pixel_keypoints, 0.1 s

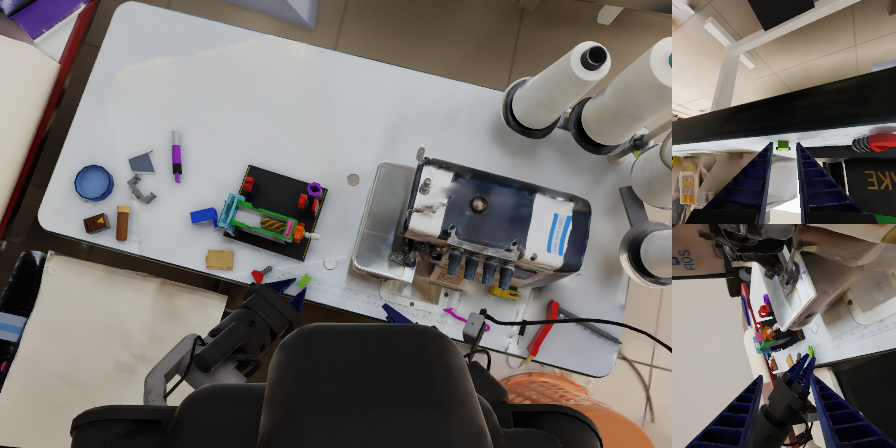R 94 156 1011, -57 -63 53, 20 52 83, 49. L -76 124 1145, 45 -36 82, -75 -65 12, 26. Camera 1159, 0 -18 -98

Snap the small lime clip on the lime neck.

R598711500551621498556646502 L430638501458589499466599502
